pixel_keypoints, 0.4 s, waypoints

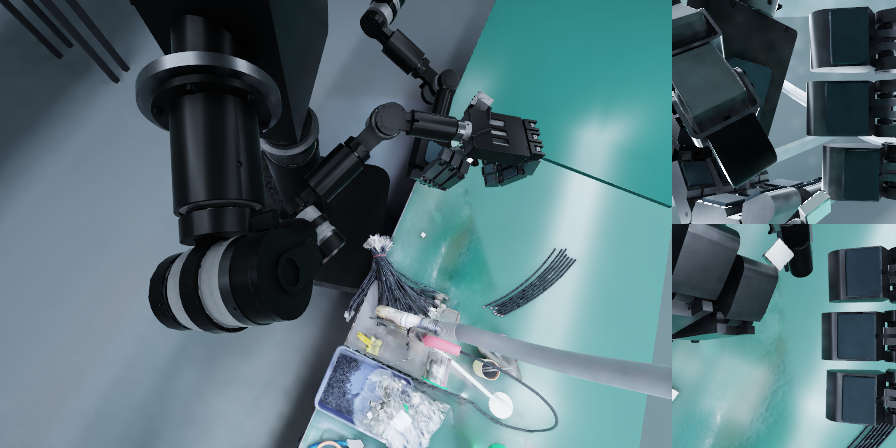R 358 -172 782, -12 30 95, -73 -67 12, 27, tips -112 -68 129, -99 -99 124, -75 -118 126, -53 -136 120. L 341 -148 800, 49 6 -87, -73 57 -38, 10, tips -113 71 127, -93 93 120, -65 104 117, -42 121 109. Base. Camera 920, 0 -32 -95

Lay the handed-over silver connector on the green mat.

R676354468651406473638391472t500499499i500500500m500500500r500500500 L597417512629414516634407513t501499501i500500500m500500500r500500500 B500500500
